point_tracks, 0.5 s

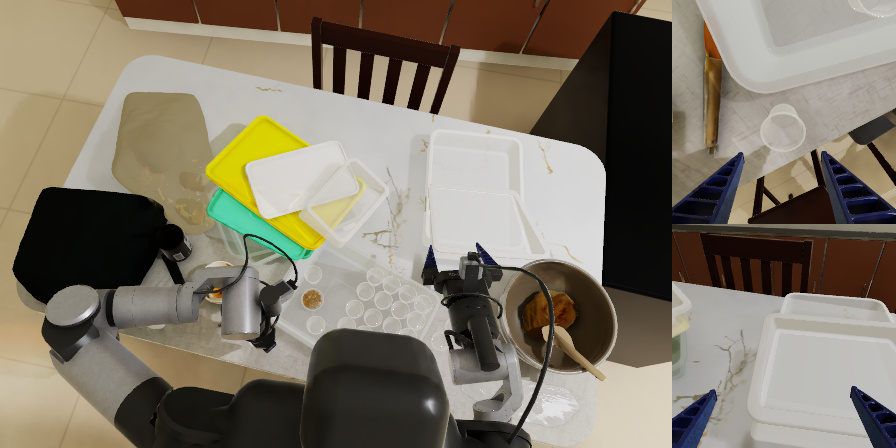R 268 53 1114, -5 -78 62, 100 -5 1, 103. L -181 247 1119, -2 37 93, 69 67 -26, 62. Camera 1218, 2 -38 -92
0: (466.0, 293.8, 1.040)
1: (427.4, 249.0, 1.114)
2: (481.9, 246.1, 1.115)
10: (248.1, 323.1, 1.007)
11: (267.8, 346.2, 1.108)
12: (244.2, 319.9, 1.129)

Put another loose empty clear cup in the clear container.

10: (248.5, 325.1, 1.021)
11: (267.2, 347.6, 1.122)
12: (245.3, 323.0, 1.142)
